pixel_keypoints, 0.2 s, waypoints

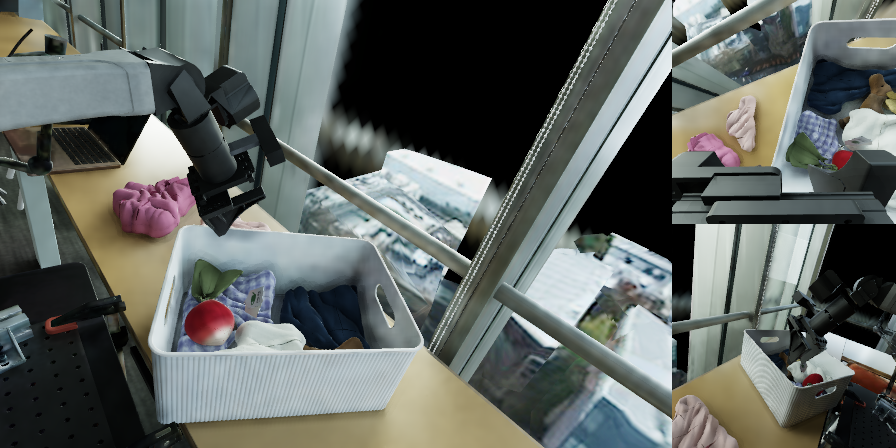R -209 -16 617, 12 57 81, 40 72 -56, 74. Camera 537, 23 -85 -48

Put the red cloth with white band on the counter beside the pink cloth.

R343420347381487364370552331
